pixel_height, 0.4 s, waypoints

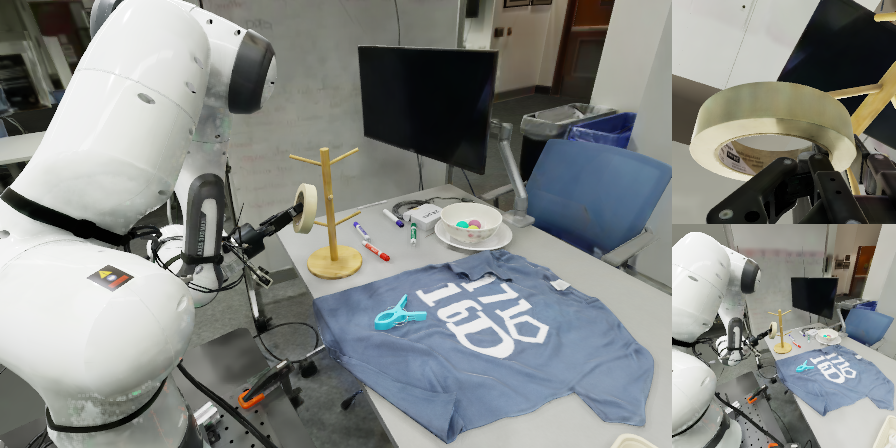R -121 376 775, 80 -27 53, -39 44 81, 22. Camera 619, -4 48 88, 100 7 0

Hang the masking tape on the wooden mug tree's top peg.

R275183282499483460478
